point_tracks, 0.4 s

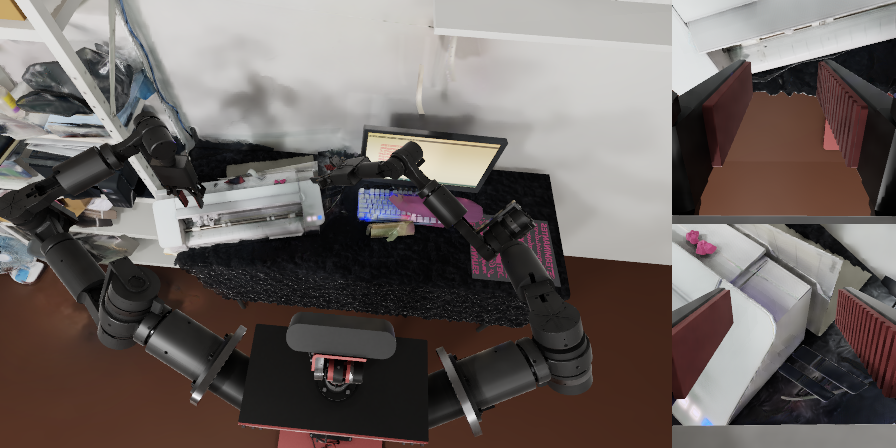R -51 -168 1371, -57 -6 82, 65 -65 40, 63. L -438 -65 1258, -2 46 89, 100 9 -3, 40. Camera 1352, 2 -46 -89
0: (341.3, 172.2, 1.273)
1: (312.3, 181.2, 1.355)
2: (328.8, 166.3, 1.388)
10: (180.6, 181.2, 1.152)
11: (202.7, 203.7, 1.257)
12: (183.6, 201.9, 1.259)

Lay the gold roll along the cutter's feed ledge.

0: (370.0, 186.9, 1.313)
1: (343.1, 199.7, 1.400)
2: (353.3, 179.4, 1.424)
10: (180.7, 181.2, 1.152)
11: (202.8, 203.8, 1.257)
12: (183.4, 202.0, 1.259)
